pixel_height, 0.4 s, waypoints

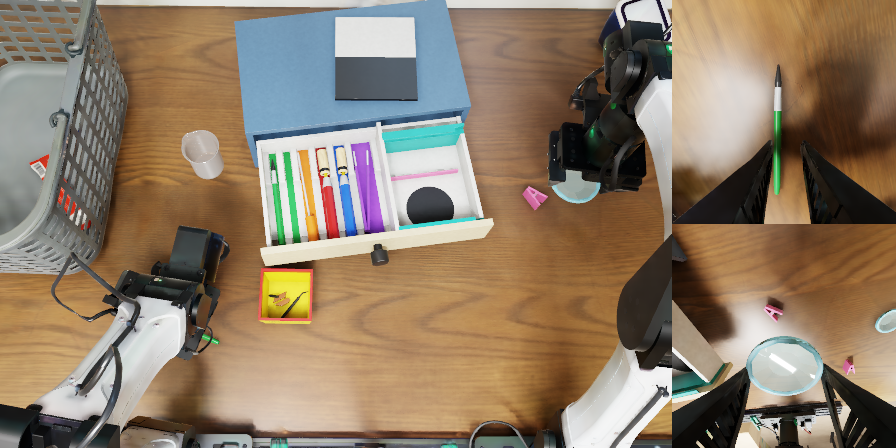R 334 758 331, 0 100 -5, 99 -1 -13, 67. L -221 876 162, -24 96 12, 36 -3 93, 29. Camera 898, 0 94 33, 100 0 0

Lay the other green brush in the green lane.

R481181148505479499489 L182329012495501500501
